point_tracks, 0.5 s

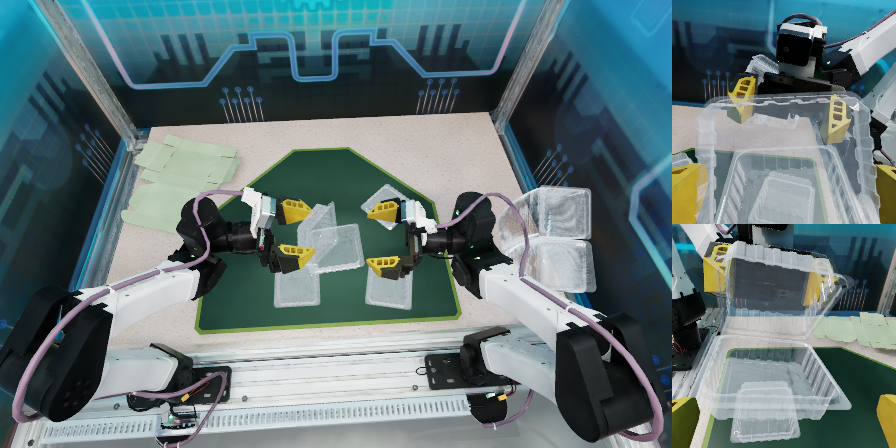R 71 27 703, -100 -2 9, 6 -88 46, 92. L -51 15 674, 100 -6 1, 6 79 -62, 83. Camera 824, 0 -53 -85
0: (436.5, 239.5, 0.693)
1: (372.4, 265.4, 0.677)
2: (373.1, 212.6, 0.729)
10: (243.2, 236.3, 0.673)
11: (308.7, 255.6, 0.642)
12: (308.1, 210.7, 0.706)

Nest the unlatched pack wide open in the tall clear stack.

0: (436.2, 208.3, 0.677)
1: (370.7, 214.7, 0.662)
2: (373.5, 184.3, 0.685)
10: (244.7, 227.5, 0.660)
11: (307.2, 217.3, 0.611)
12: (312.8, 217.0, 0.698)
